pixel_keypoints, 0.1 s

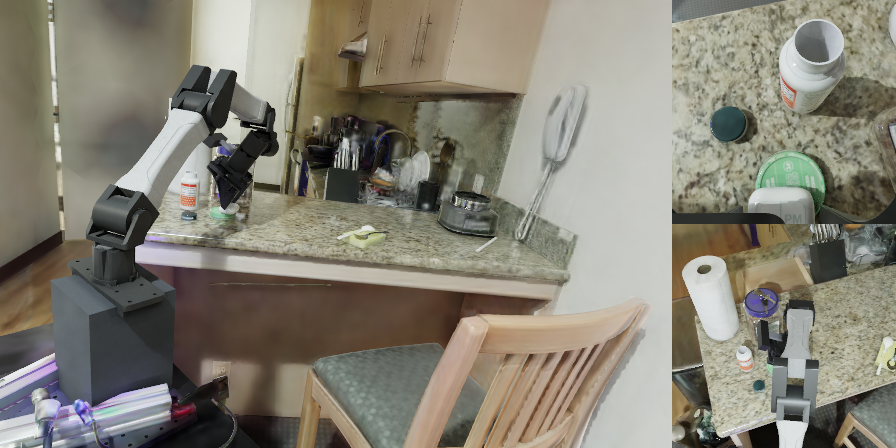R -288 -58 1097, -65 72 26, 10 -26 96, 67. Camera 351, 15 -95 -29

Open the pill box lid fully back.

R421419500390472507399464494
